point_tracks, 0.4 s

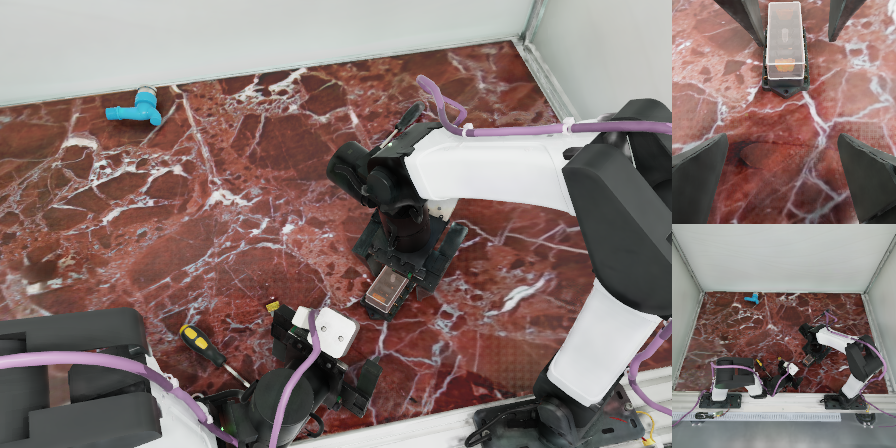R 92 76 770, 20 41 89, -83 -41 37, 68. L 13 156 720, 54 -54 65, 83 47 -31, 89. Camera 724, 0 -56 -83
0: (391.8, 246.4, 0.663)
1: (428.7, 292.1, 0.754)
2: (374.0, 263.9, 0.787)
10: (291.5, 410.6, 0.643)
11: (380.6, 364.4, 0.703)
12: (312.0, 320.3, 0.737)

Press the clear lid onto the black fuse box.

0: (399.9, 203.3, 0.610)
1: (435.2, 256.0, 0.705)
2: (375.8, 226.1, 0.734)
10: (291.5, 410.6, 0.643)
11: (380.7, 364.5, 0.703)
12: (311.8, 320.2, 0.737)
